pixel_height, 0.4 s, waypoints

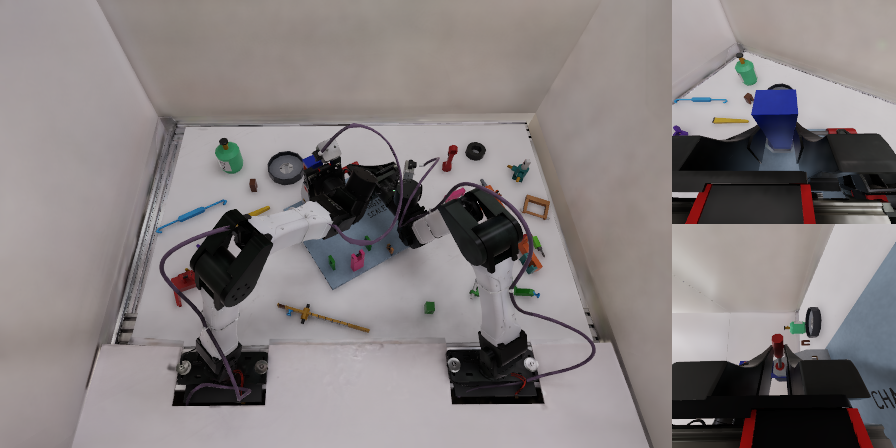R 36 824 644, -53 0 85, 0 100 0, 16. L -63 788 596, -50 18 85, 86 0 51, 40. Camera 950, -1 87 50, 100 1 0

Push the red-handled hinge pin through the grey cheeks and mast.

R350171126500498500484 L314176160497501501496
